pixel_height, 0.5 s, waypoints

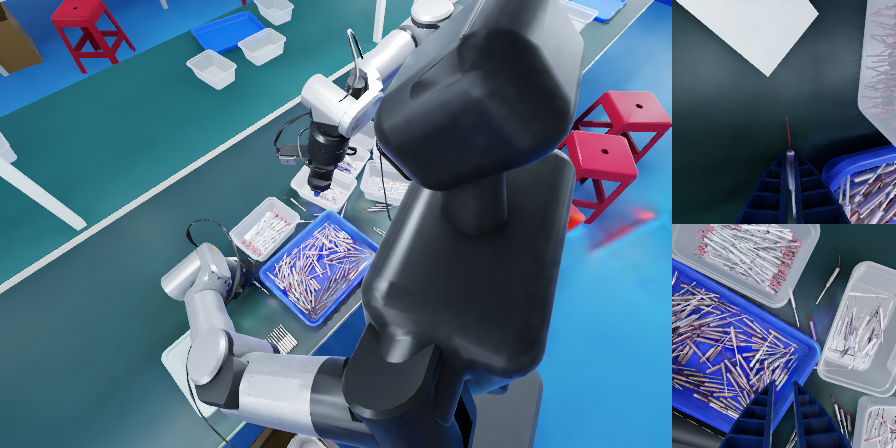R -46 699 506, -19 98 4, 20 0 98, 15. L -242 903 330, 20 94 26, 58 -33 74, 5. Camera 917, 0 86 50, 100 0 0

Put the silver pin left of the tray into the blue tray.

R318191218500500500499 L254283035500500500495
